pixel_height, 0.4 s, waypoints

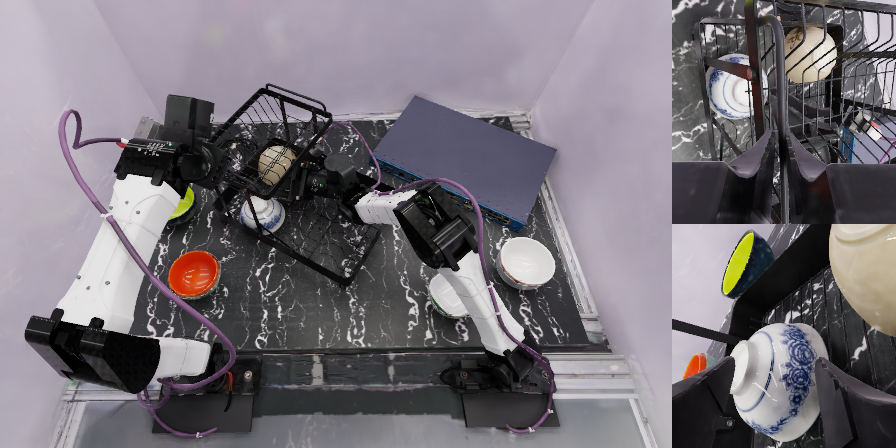R -169 768 558, -93 13 34, 30 79 53, 60. L -242 569 470, -25 72 65, 45 -51 73, 10. Camera 850, -2 86 51, 100 2 0

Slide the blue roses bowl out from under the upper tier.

R276191085501500500499 L220168282501499499490
